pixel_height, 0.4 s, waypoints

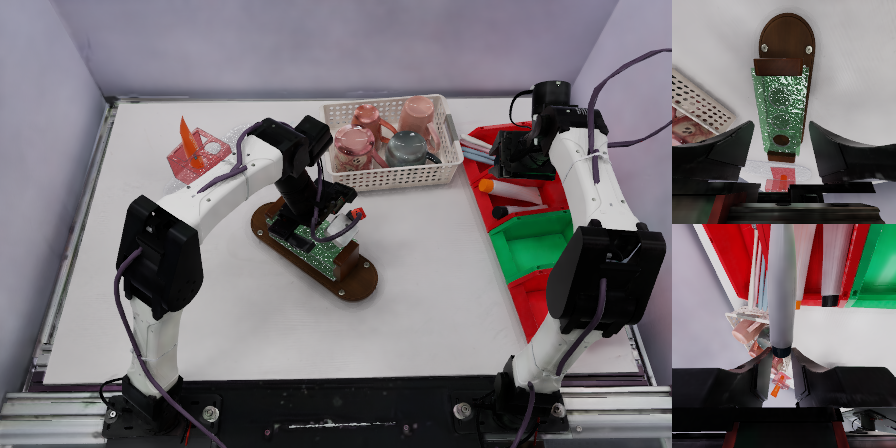R 310 769 601, 5 90 44, -5 44 -90, 27. L -43 828 489, 37 92 -17, -61 10 -79, 91. Camera 946, 0 86 52, 100 0 0

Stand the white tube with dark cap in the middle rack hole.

R500160199509465478473 L311216167501469494501
